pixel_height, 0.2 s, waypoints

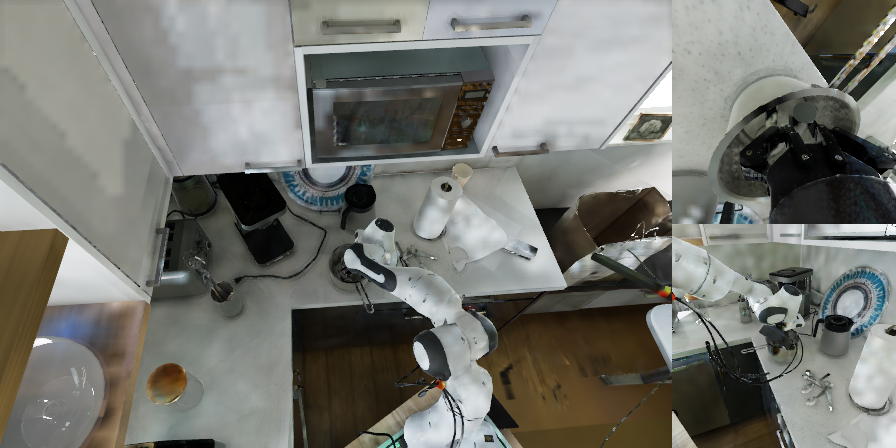R 41 1390 636, -36 93 -11, -66 -34 -67, 32. Camera 1439, 0 85 53, 100 0 0

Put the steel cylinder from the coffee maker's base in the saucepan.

R346275048500500500473
